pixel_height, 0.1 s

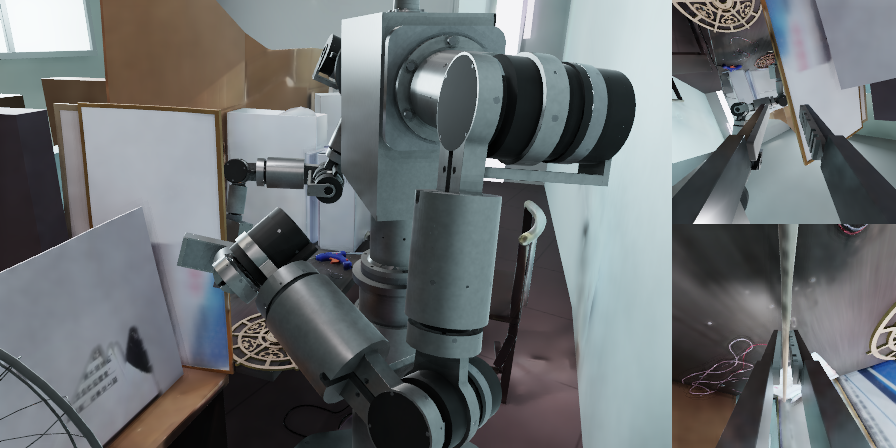R -317 636 1346, -15 95 -27, 64 -12 -76, 7. L -187 345 815, -24 26 93, -94 -30 -15, 26. Base. Camera 704, 0 34 94, 100 0 0

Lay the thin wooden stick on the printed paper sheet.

R213276076498502497493 L228250359500500500499 B500500500
